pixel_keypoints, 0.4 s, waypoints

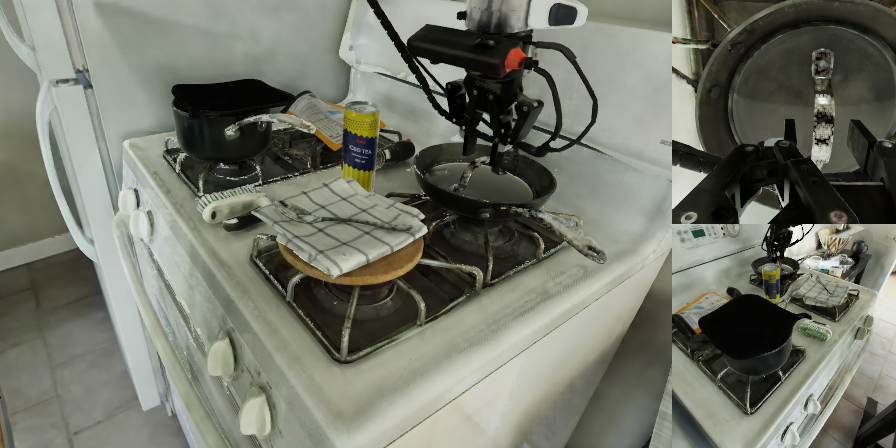R 210 -101 628, 7 82 57, -58 -44 69, 44. Camera 351, 4 -85 -53

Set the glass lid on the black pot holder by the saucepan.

R656287522664421522627396525
